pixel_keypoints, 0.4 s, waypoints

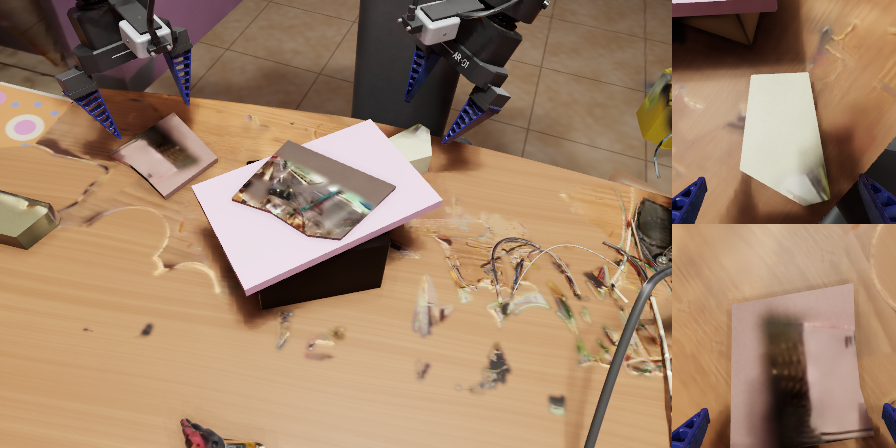R -247 -146 670, 20 77 60, -73 53 -44, 103. L 123 -145 671, -45 70 56, -46 -72 52, 91. Camera 519, 4 -61 -79

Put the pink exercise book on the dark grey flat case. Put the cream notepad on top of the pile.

R298270555373361549295424550 L622285563552355557595433558
